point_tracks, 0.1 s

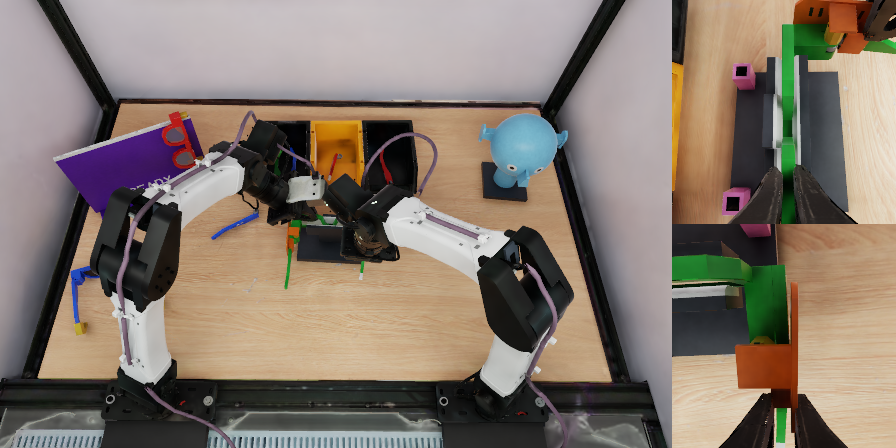R 59 54 979, -2 27 96, 100 10 -1, 11. L -50 -18 998, 63 40 66, -5 87 -48, 7. Camera 964, 1 -50 -87
0: (370.5, 236.1, 0.863)
1: (357.6, 250.1, 0.979)
2: (373.1, 251.6, 0.979)
10: (269.1, 188.8, 0.919)
11: (311.1, 221.1, 0.992)
12: (312.1, 209.7, 1.005)

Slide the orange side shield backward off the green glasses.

0: (370.8, 243.6, 0.855)
1: (361.3, 265.5, 0.965)
2: (371.4, 266.4, 0.965)
10: (267.0, 195.6, 0.935)
11: (304.9, 227.8, 1.013)
12: (305.4, 219.2, 1.024)
